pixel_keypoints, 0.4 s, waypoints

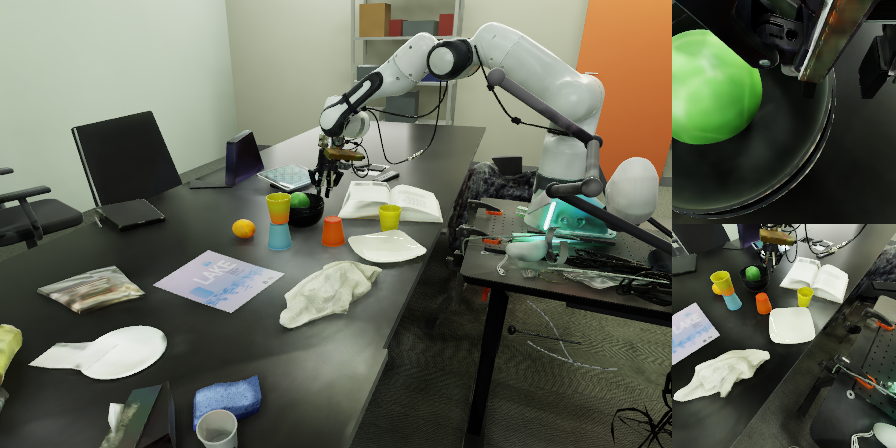R -47 -108 1606, -15 95 27, 87 0 50, 29. Camera 614, -1 -92 -38

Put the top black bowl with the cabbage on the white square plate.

R491408502481456504490457501
